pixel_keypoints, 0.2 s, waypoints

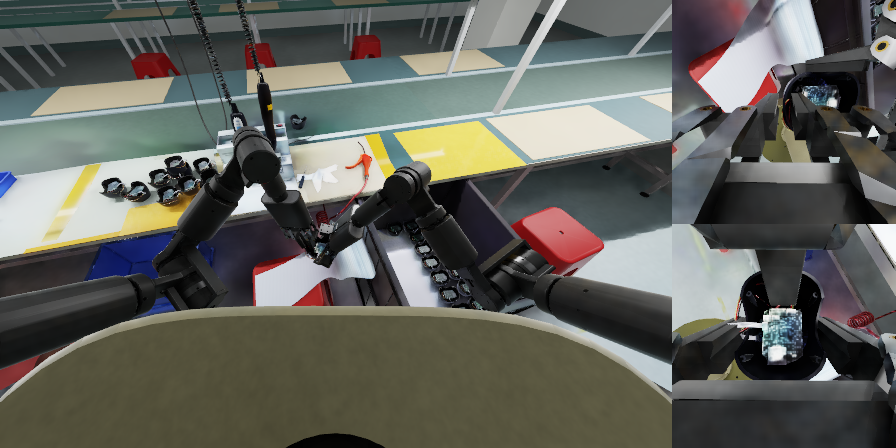R -46 79 691, -49 43 76, 20 -79 58, 67. L -85 57 677, 21 60 77, 95 5 -30, 15. Base. Camera 686, 0 -59 -81

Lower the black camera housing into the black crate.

R505515500481556504488523496 L455488489477527488463526492 B500500500
